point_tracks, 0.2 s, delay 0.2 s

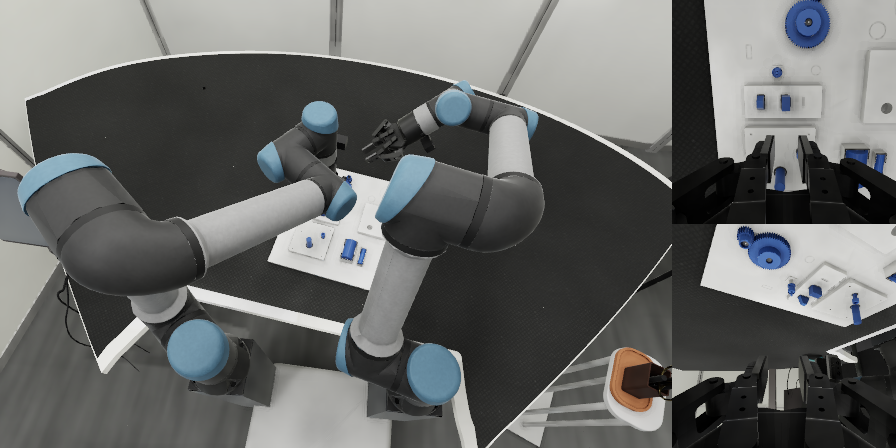R 98 -200 1084, -81 43 40, 24 86 -45, 26. L -39 -92 1065, -2 47 88, 96 26 -12, 20. Camera 1061, 2 -47 -88
0: (408.1, 130.4, 1.036)
1: (368.3, 146.8, 1.094)
2: (372.9, 159.5, 1.074)
10: (321.4, 164.8, 0.959)
11: (329.0, 192.8, 1.063)
12: (315.1, 189.1, 1.068)

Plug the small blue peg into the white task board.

0: (408.1, 130.3, 1.036)
1: (368.3, 146.7, 1.094)
2: (372.8, 159.4, 1.073)
10: (321.4, 163.8, 0.957)
11: (329.2, 191.8, 1.061)
12: (315.3, 188.2, 1.065)
